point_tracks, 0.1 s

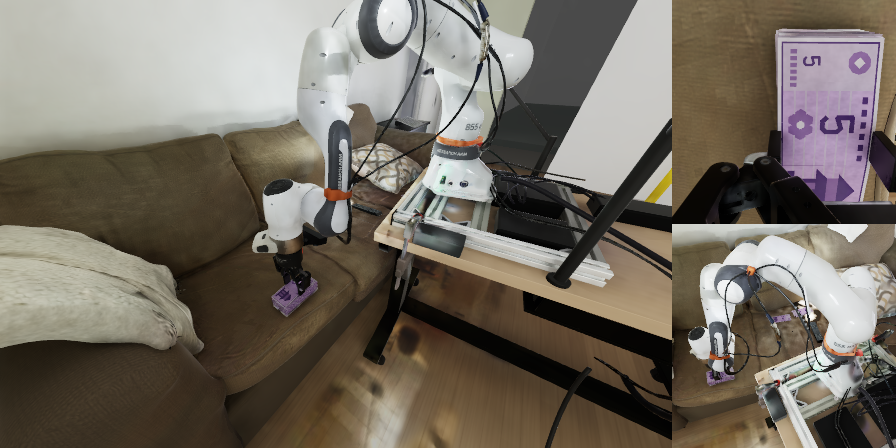R -131 197 720, 0 83 55, 77 36 -54, 62. Camera 779, 0 -83 -56
0: (289.9, 258.0, 0.653)
1: (285.9, 280.3, 0.742)
2: (303.3, 293.4, 0.698)

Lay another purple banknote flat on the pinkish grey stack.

0: (290.3, 255.2, 0.649)
1: (283.6, 276.1, 0.745)
2: (306.8, 293.2, 0.687)
